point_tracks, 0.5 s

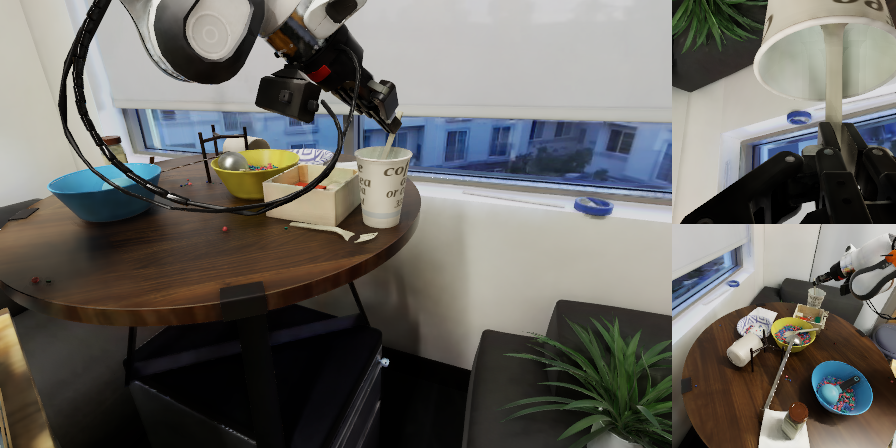R 82 -152 535, 65 43 62, -51 -37 78, 9. Camera 246, -2 -91 -42
0: (339.0, 66.8, 0.460)
1: (396.7, 124.4, 0.524)
2: (384.5, 121.7, 0.547)

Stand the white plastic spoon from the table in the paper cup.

0: (343.0, 81.7, 0.465)
1: (403.9, 136.8, 0.522)
2: (385.6, 132.4, 0.556)
